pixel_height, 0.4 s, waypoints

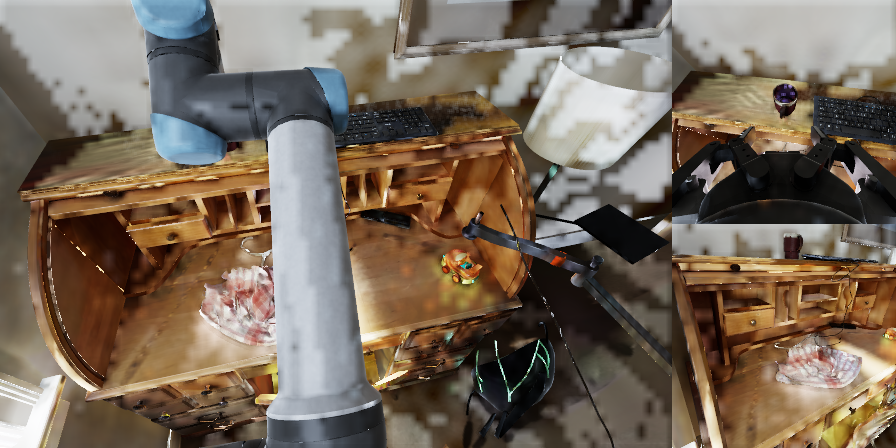R -241 300 566, -24 75 61, 93 0 36, 85. Camera 1054, 0 74 67, 100 1 0

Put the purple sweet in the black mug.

R212113756500500500501
